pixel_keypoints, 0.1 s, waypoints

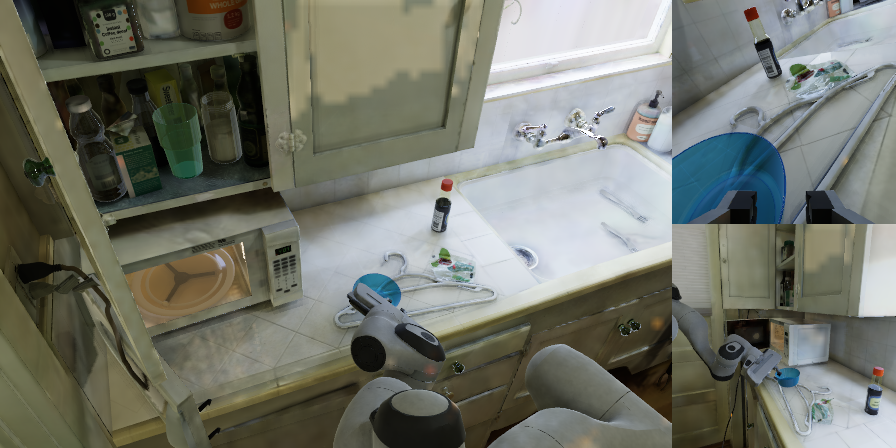R 139 199 1226, 28 -15 95, 80 58 -15, 26. Camera 1033, 0 -74 -67

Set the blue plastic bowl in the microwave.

R550651509548616509567635509
